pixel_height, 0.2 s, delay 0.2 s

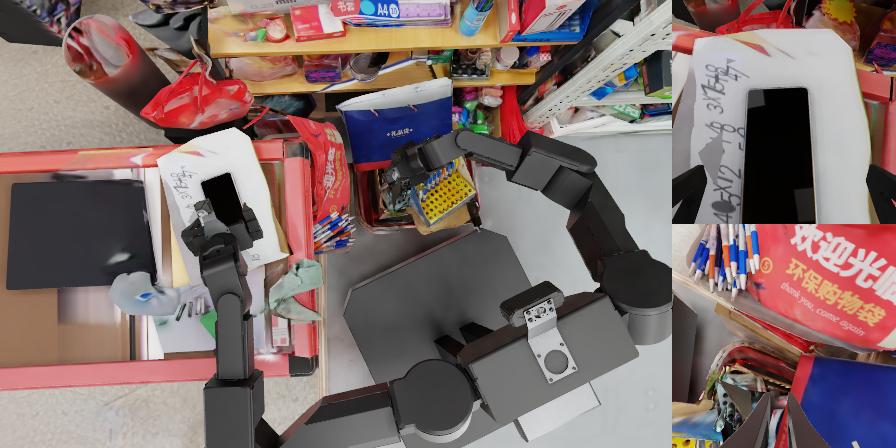R 138 1261 232, -56 82 -13, -45 -16 88, 11. L -233 1029 102, -19 72 67, 95 -4 31, 99. Camera 1654, 0 100 8, 100 0 0

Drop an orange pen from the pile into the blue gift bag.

R362209358486485502499 L222216625500500500501
